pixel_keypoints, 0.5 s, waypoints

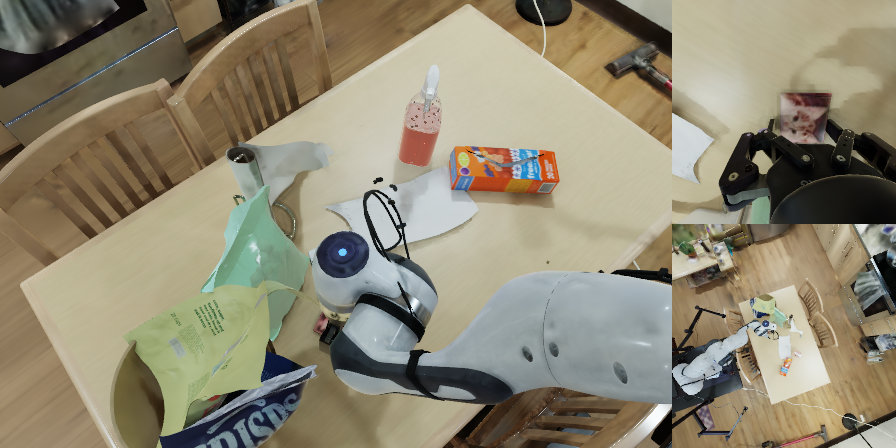R 16 190 933, 2 45 89, -43 81 -40, 88. Camera 918, 0 -45 -89

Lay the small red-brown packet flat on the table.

R508617499516623491500670508
